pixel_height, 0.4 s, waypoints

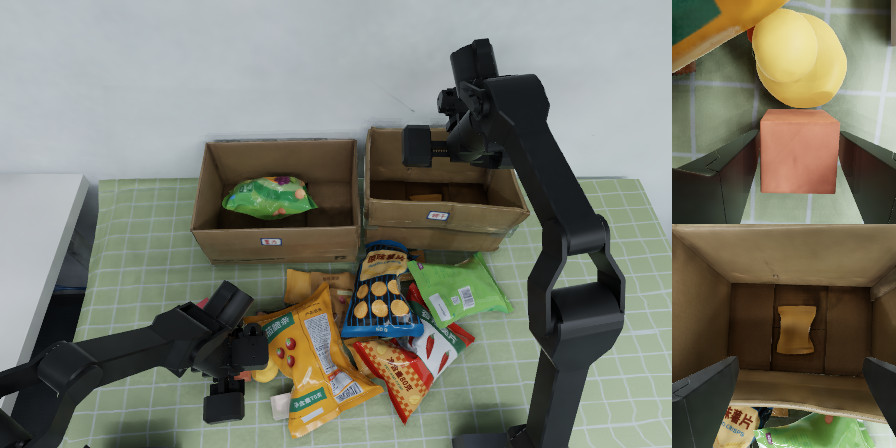R 193 632 484, -4 93 36, 100 4 0, 76. L -175 857 186, 17 98 2, 11 0 -99, 45. Camera 878, 0 87 50, 100 0 0

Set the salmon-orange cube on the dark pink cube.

R450161246500500500501 L238369026499501500482
